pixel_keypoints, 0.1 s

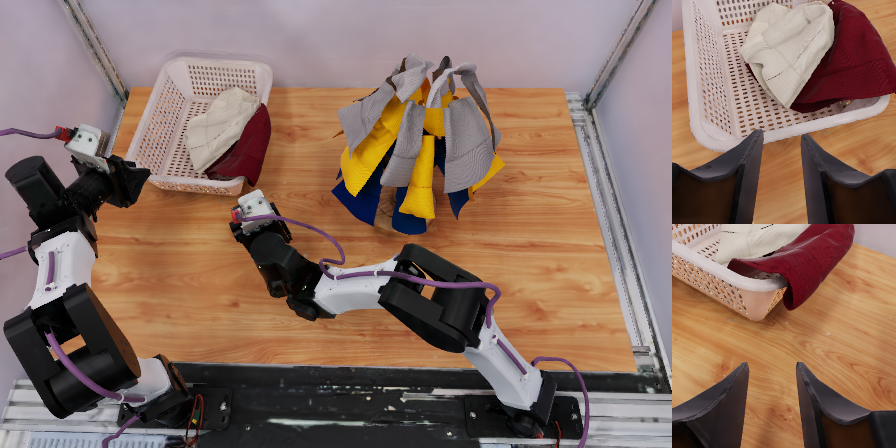R -154 -18 993, -40 -74 54, 90 -44 6, 36. L -367 -102 943, 39 -67 63, 92 32 -23, 29. Camera 962, -2 -50 -87

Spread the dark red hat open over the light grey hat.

R442553514410494519438473516 L258481501315424500290410501
